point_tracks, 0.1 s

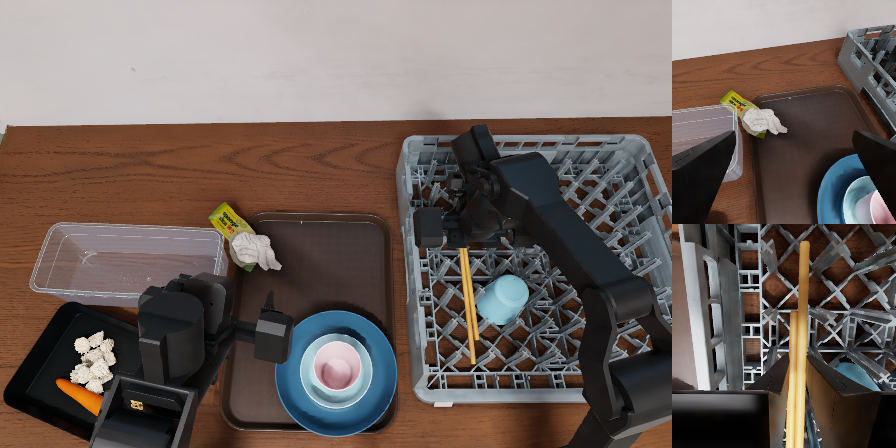R 217 30 781, 0 34 94, 100 -1 0, 9. L -133 92 619, 17 -45 88, 98 19 -10, 86. Camera 837, 0 -46 -89
0: (484.2, 216.4, 0.669)
1: (454.5, 241.7, 0.781)
2: (471.4, 241.5, 0.781)
10: (198.9, 353.8, 0.514)
11: (275.2, 300.1, 0.614)
12: (200.5, 284.2, 0.624)

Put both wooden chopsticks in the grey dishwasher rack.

0: (478.3, 226.5, 0.702)
1: (452.9, 249.5, 0.814)
2: (464.2, 249.3, 0.814)
10: (198.9, 353.9, 0.514)
11: (275.3, 300.2, 0.614)
12: (200.3, 284.2, 0.624)
